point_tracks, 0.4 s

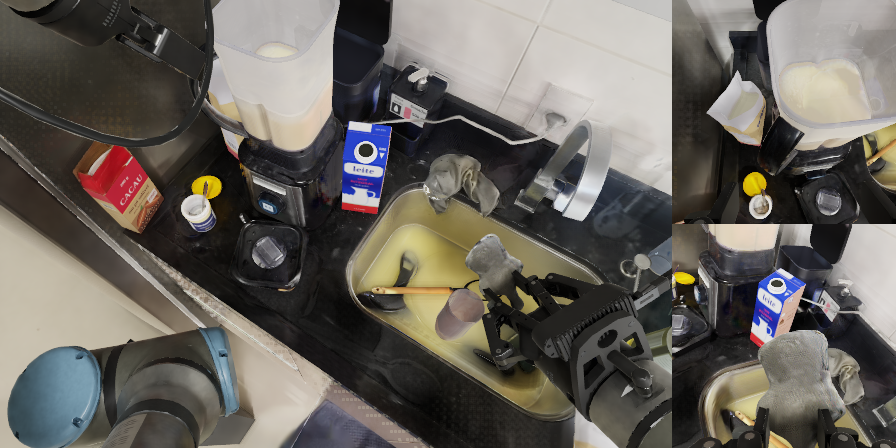R 204 76 530, -28 -42 86, 85 -53 1, 35. L -183 -191 496, 27 3 96, 83 49 -25, 88. Camera 939, 0 -45 -89
0: (575.6, 352.1, 0.427)
1: (483.2, 297.6, 0.530)
2: (520.5, 274.0, 0.531)
10: (92.2, 3.6, 0.380)
11: (212.5, 77.3, 0.482)
12: (143.2, 40.4, 0.509)

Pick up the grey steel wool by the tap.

0: (572.5, 365.6, 0.417)
1: (489.4, 296.9, 0.517)
2: (503.5, 288.0, 0.518)
